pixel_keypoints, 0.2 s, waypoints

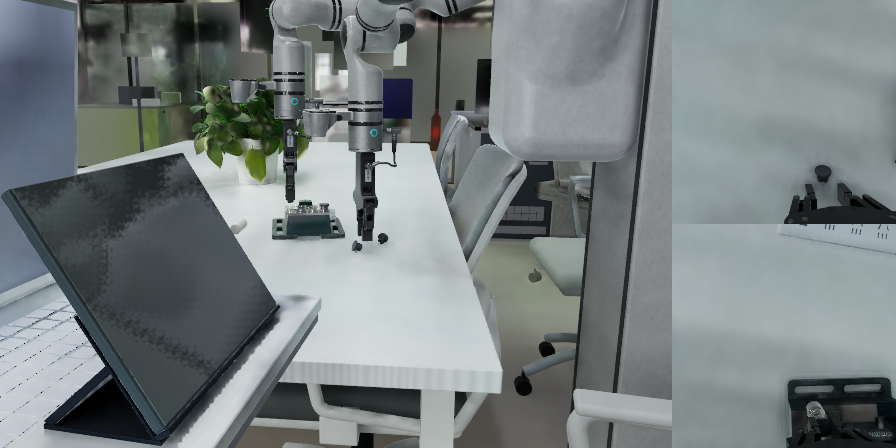R -85 -60 1183, -1 98 21, -8 -21 97, 18. L 49 10 1083, 1 98 21, -17 -21 96, 30. Camera 283, 0 -98 -22

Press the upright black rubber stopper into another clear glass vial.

R454362500455461504455457498 L529404500526504502532513498
